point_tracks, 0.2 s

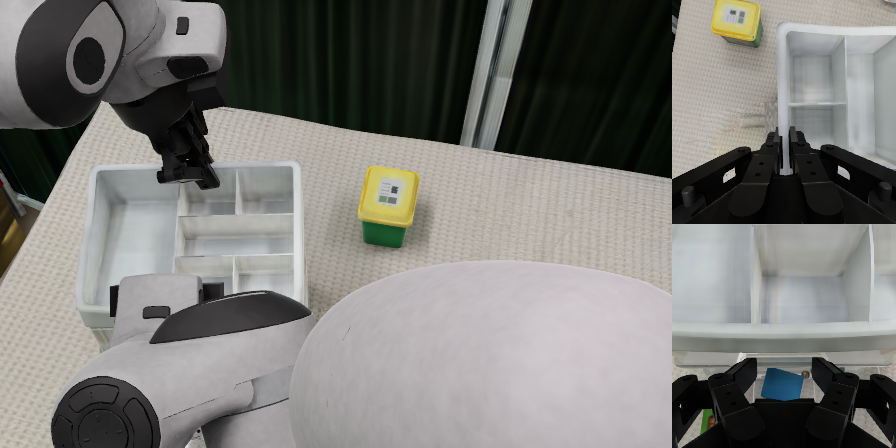R -140 130 789, -1 1 100, 100 -2 1, 53. L -136 -55 804, 25 54 81, 3 83 -56, 5. Camera 869, 0 -57 -82
0: (175.1, 372.5, 0.669)
1: (162.6, 352.5, 0.789)
2: (234.9, 350.9, 0.790)
10: (153.3, 93.6, 0.707)
11: (203.9, 180.8, 0.797)
12: (205.5, 161.9, 0.811)

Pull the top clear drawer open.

0: (173.6, 387.1, 0.662)
1: (145.4, 366.9, 0.781)
2: (249.6, 364.7, 0.782)
10: (153.8, 95.9, 0.707)
11: (204.5, 181.3, 0.798)
12: (205.7, 166.0, 0.809)
